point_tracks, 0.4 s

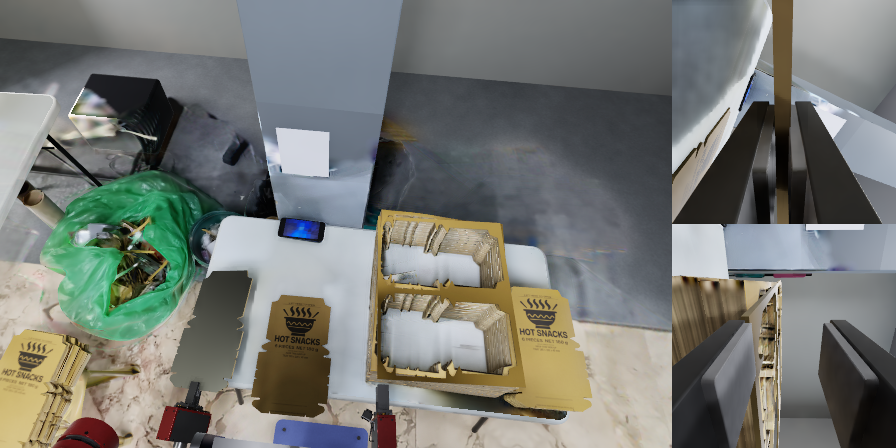R 120 436 1096, 3 -87 49, 3 -49 -87, 30. L -412 480 1239, 13 -88 46, -40 -48 -78, 5. Camera 1398, 2 -49 -87
0: (383.2, 443.1, 1.037)
1: (381.0, 392.6, 1.118)
2: (383.3, 389.8, 1.075)
10: (183.8, 432.0, 1.183)
11: (193.3, 386.2, 1.229)
12: (198.9, 387.7, 1.248)

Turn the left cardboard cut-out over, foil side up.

0: (383.3, 443.1, 1.037)
1: (381.0, 392.6, 1.118)
2: (383.3, 389.8, 1.074)
10: (186.0, 431.4, 1.202)
11: (196.2, 386.6, 1.248)
12: (199.5, 387.6, 1.265)
